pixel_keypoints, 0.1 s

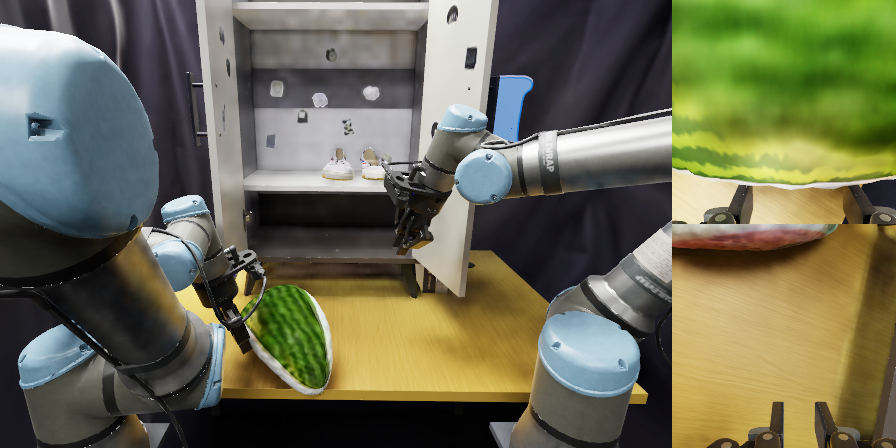R 144 50 848, -29 76 58, -24 -65 72, 24. L -199 245 796, 24 88 41, 51 25 -82, 62. Camera 532, 1 -96 -28

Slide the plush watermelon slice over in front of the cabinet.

R586470500568545497560522503 L405600528433677534421651525
